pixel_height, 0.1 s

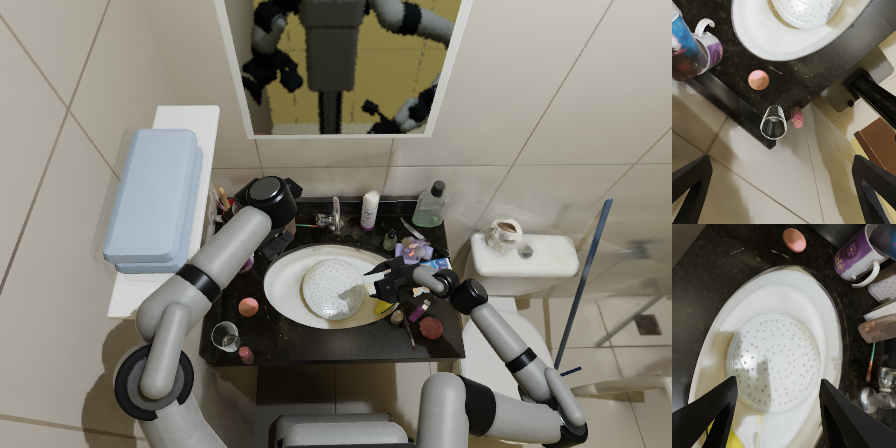R 103 1016 401, -77 64 7, -29 -45 85, 51. L -139 785 402, 2 100 0, 74 -1 -67, 89. Camera 1196, 1 87 49, 100 -1 0

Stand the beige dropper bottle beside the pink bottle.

R363287166495493484501 L261242410
